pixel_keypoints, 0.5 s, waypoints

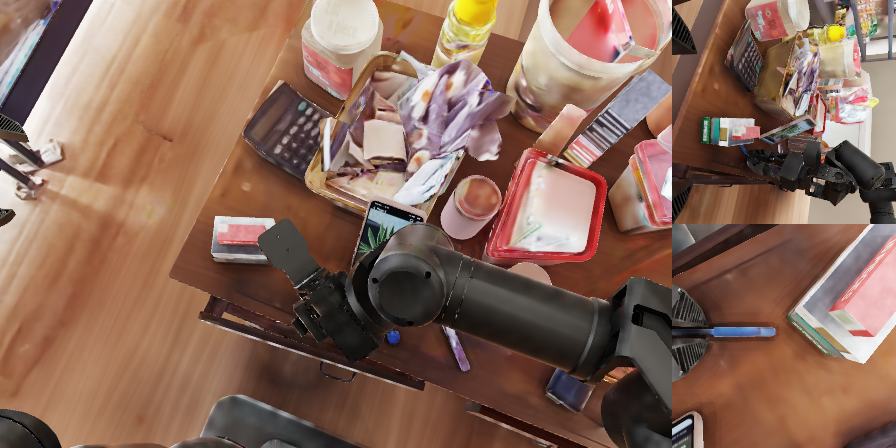R -28 113 836, -16 7 98, 77 -61 17, 10. L -372 -58 689, 94 11 32, -2 96 -28, 94. Camera 851, 0 -28 -96

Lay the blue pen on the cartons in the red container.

R494621490476619493486606491 L113409501193497501208367500
